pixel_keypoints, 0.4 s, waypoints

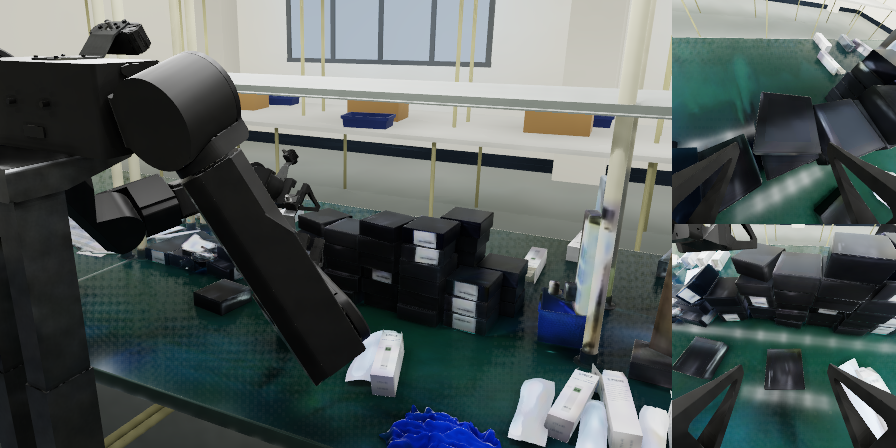R -79 71 1234, 31 31 90, 92 13 -36, 99. L -80 -45 1467, 70 41 59, 62 7 -78, 99. Camera 627, 0 -95 -31

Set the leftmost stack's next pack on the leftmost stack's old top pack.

R441528500438547501492558499 L430442500482476498452471502
